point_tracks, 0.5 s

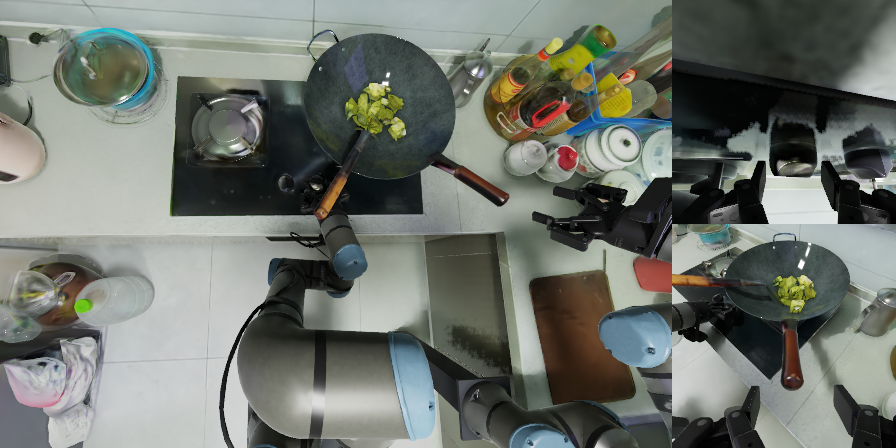R 430 -42 583, -55 -37 75, 71 -68 18, 72. L -57 -119 846, -31 -68 66, -95 29 -14, 56. Camera 848, 10 -14 -98
0: (622.2, 225.4, 0.493)
1: (532.8, 218.8, 0.575)
2: (558.7, 188.7, 0.591)
10: (328.7, 210.2, 0.766)
11: (304.7, 187.4, 0.840)
12: (329.0, 180.5, 0.851)

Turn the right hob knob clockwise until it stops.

0: (622.1, 225.4, 0.493)
1: (532.8, 218.8, 0.575)
2: (558.6, 188.8, 0.591)
10: (326.5, 210.6, 0.766)
11: (307.1, 185.7, 0.843)
12: (327.5, 181.6, 0.851)
